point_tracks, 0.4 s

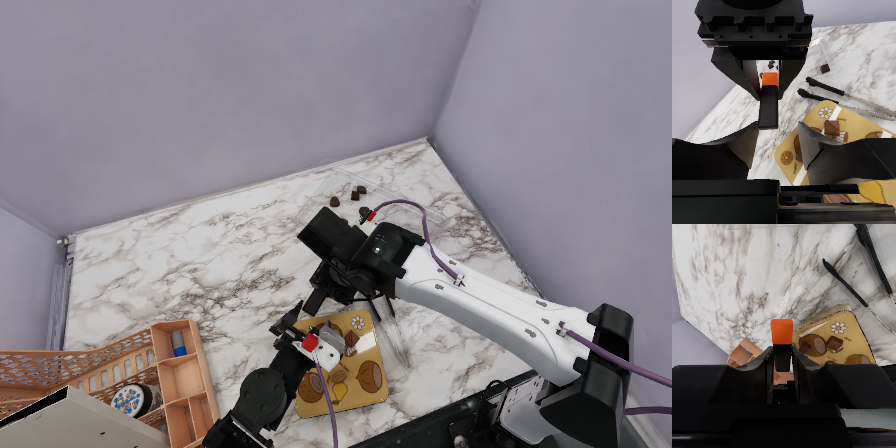R -20 120 612, -21 17 96, 81 57 8, 28. L -43 178 603, 44 -66 60, 80 60 7, 64. Camera 756, -1 -52 -85
0: (339.8, 286.6, 0.497)
1: (316.2, 278.2, 0.610)
2: (335.9, 291.7, 0.614)
10: (279.6, 375.1, 0.530)
11: (331.1, 328.3, 0.606)
12: (296.3, 303.3, 0.600)

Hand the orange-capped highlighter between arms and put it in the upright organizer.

0: (339.9, 286.6, 0.497)
1: (321.9, 282.1, 0.612)
2: (330.2, 287.8, 0.613)
10: (278.8, 367.8, 0.527)
11: (330.7, 320.1, 0.600)
12: (294.3, 295.4, 0.593)
